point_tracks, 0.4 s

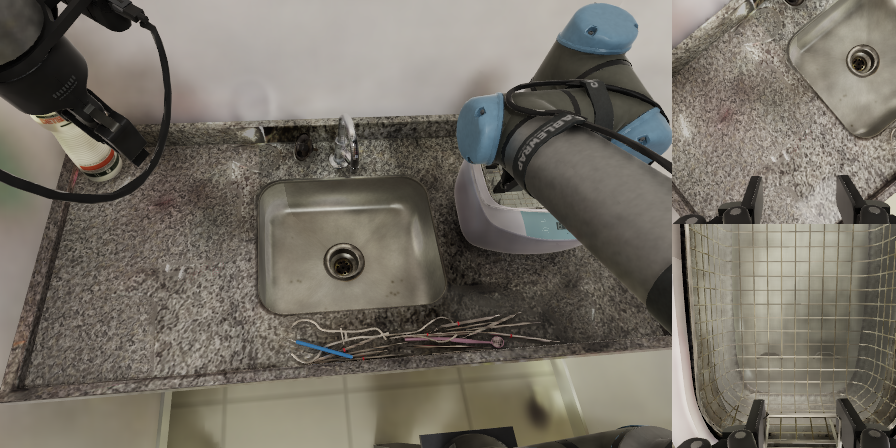R 298 -88 745, -2 46 89, 9 88 -46, 50. L -255 -94 477, 6 31 95, 83 51 -22, 52. Camera 760, 5 -46 -89
0: (525.0, 133.8, 0.639)
1: (491.4, 161.2, 0.762)
2: (501.7, 192.7, 0.729)
10: (46.4, 77.8, 0.363)
11: (143.1, 158.9, 0.469)
12: (99.8, 130.4, 0.484)

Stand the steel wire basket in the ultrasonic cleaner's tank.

0: (523.8, 135.4, 0.643)
1: (493.4, 171.3, 0.756)
2: (497.8, 184.5, 0.742)
10: (46.5, 77.6, 0.363)
11: (143.2, 158.8, 0.469)
12: (99.8, 130.3, 0.485)
